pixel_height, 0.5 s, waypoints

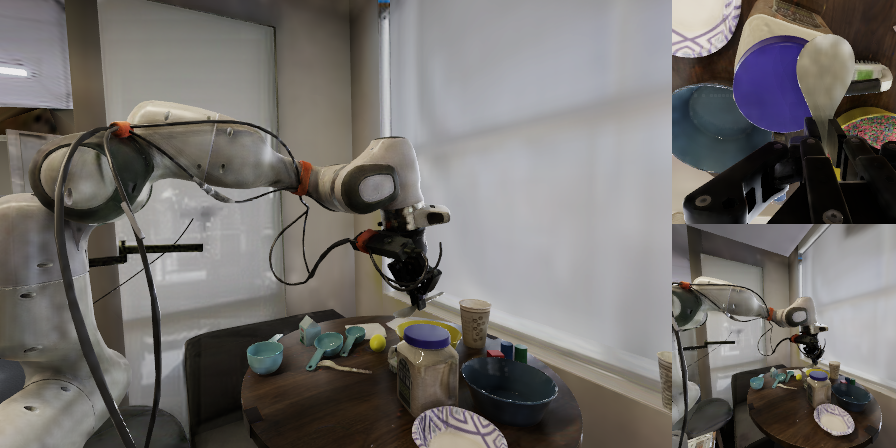R 171 215 681, 19 97 15, -54 -2 84, 12. Camera 427, 0 7 100, 100 2 0

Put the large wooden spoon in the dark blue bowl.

R503322182511492482488
